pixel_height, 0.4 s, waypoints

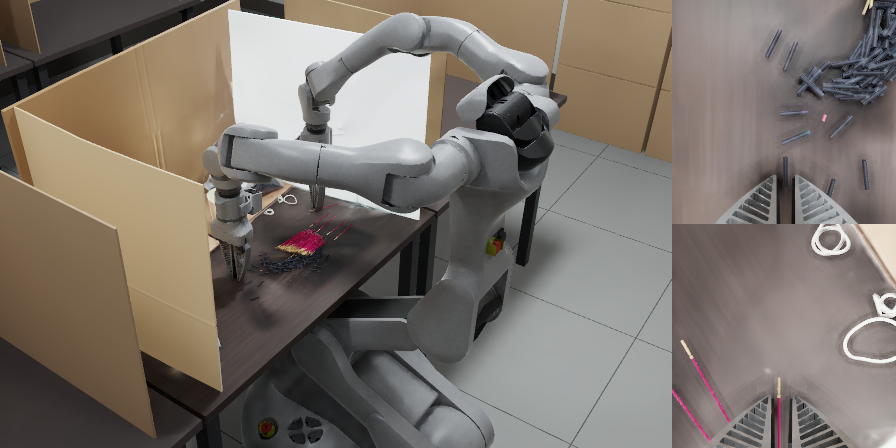R -53 1215 1869, 0 100 0, -38 0 92, 12. L -243 1215 1558, 1 100 0, 83 -1 -56, 10. Camera 1230, 0 56 83, 100 0 0

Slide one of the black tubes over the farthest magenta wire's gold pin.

R317205013500500500492 L238274013500500500490
